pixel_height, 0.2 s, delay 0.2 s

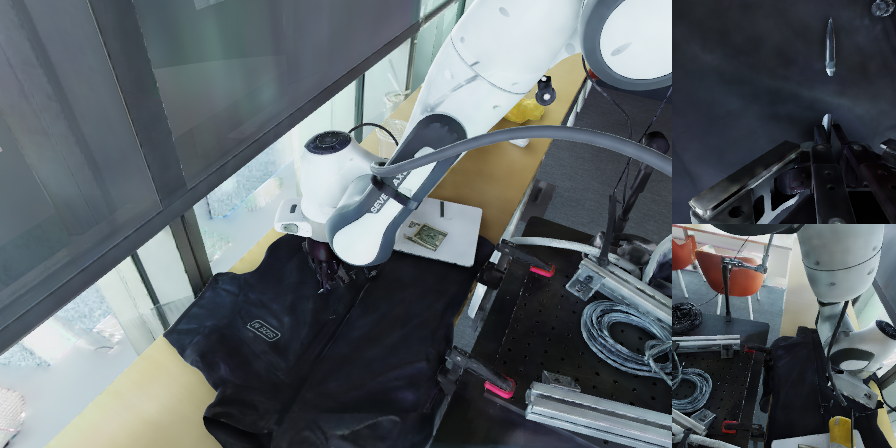R -18 724 572, -1 100 0, 61 1 -80, 8. Camera 747, 0 69 72, 100 0 0

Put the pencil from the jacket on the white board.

R328278047500500499492
